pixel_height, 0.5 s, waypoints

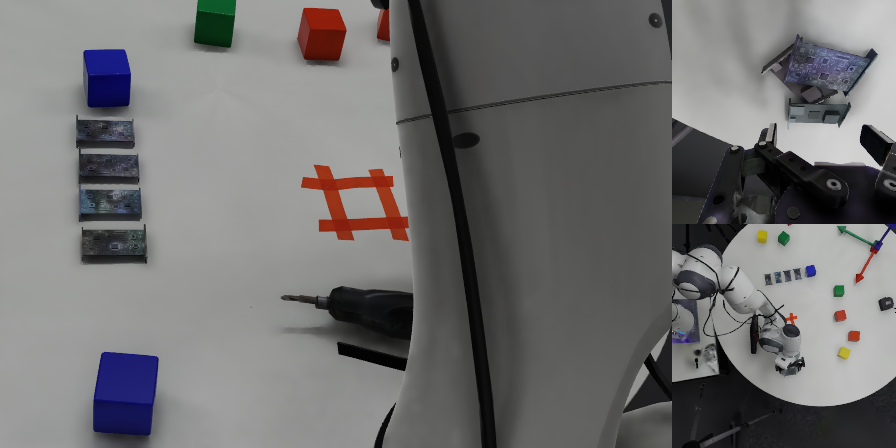R 424 670 751, 45 90 2, -20 8 98, 84. Camera 701, 14 71 69, 98 -20 0

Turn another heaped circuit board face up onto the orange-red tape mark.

R572211015501502499501
